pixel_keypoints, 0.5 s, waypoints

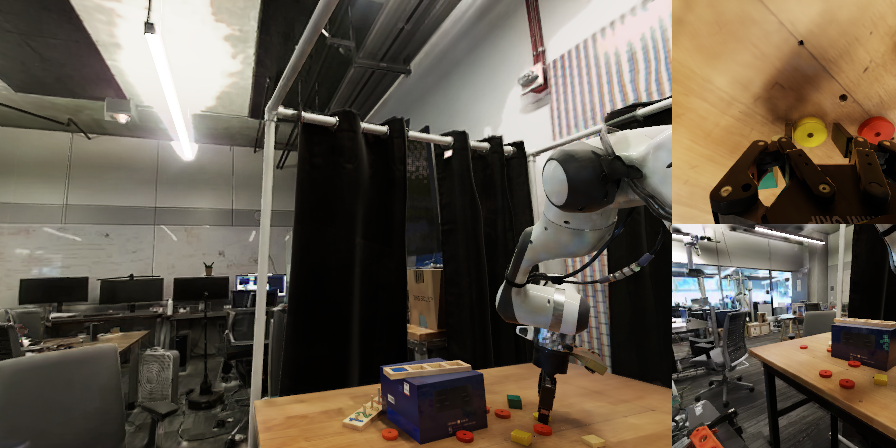R 508 468 804, -14 99 -4, -52 -11 -84, 45. Camera 370, -3 -99 15

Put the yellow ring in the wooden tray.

R711708500706778478706784525
